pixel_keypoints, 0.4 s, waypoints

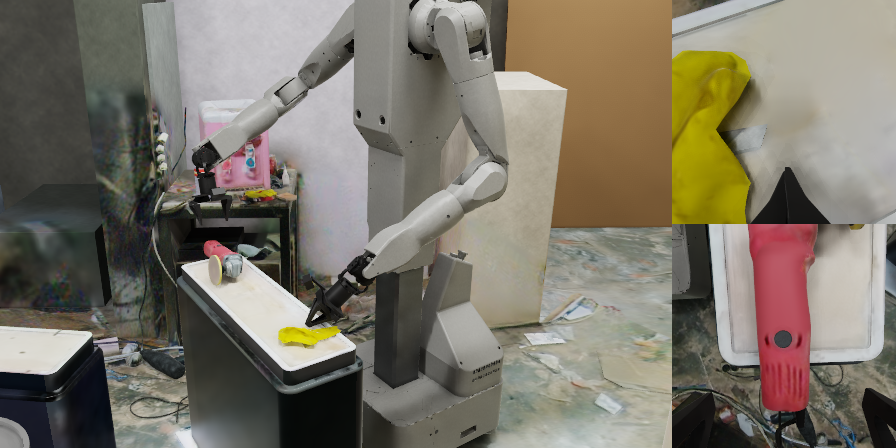R -412 -15 2173, 16 98 8, -86 18 -48, 89. L -72 272 1776, -70 70 15, -14 -35 93, 0. Base. Camera 1559, 0 -94 -34

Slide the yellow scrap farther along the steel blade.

R372441500395489501362498499 L505609488474650489474656489 B500500500
